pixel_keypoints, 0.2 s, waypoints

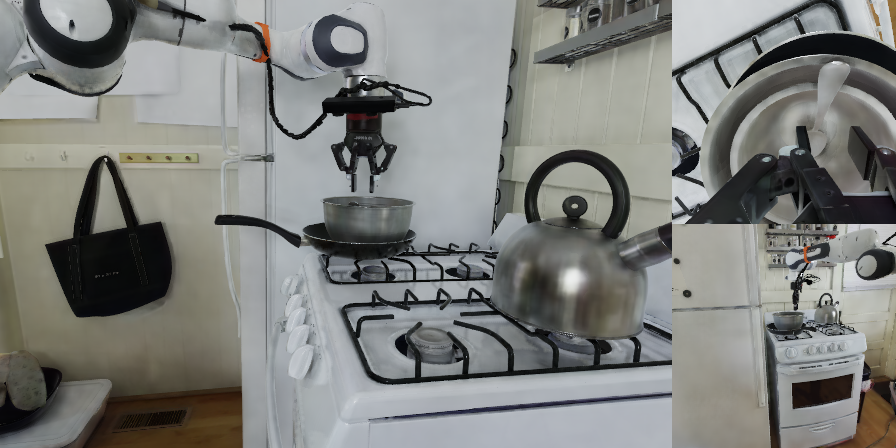R 58 -79 817, 0 98 21, -96 -6 28, 35. Camera 244, 3 -98 -17

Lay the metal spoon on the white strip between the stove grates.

R528385518539470511512468515
